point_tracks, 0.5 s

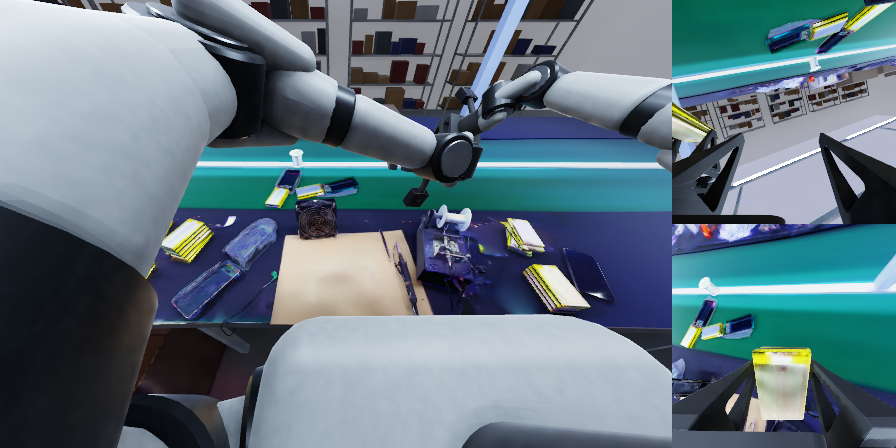R 318 -249 583, -28 4 96, 96 5 28, 63. L 168 -176 481, -31 -39 87, -94 0 -34, 89. Base. Camera 494, 0 -70 -72
0: (477.5, 122.3, 0.467)
1: (427.7, 141.5, 0.571)
2: (449.3, 145.9, 0.594)
10: (438.3, 159.6, 0.377)
11: (383.4, 152.5, 0.462)
12: (418.6, 157.9, 0.499)
base: (0.000, 0.000, 0.000)

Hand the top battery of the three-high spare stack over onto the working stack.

0: (433.5, 120.2, 0.446)
1: (394.6, 138.9, 0.553)
2: (406.5, 141.2, 0.566)
10: (438.3, 159.5, 0.377)
11: (383.3, 152.4, 0.462)
12: (418.6, 157.8, 0.499)
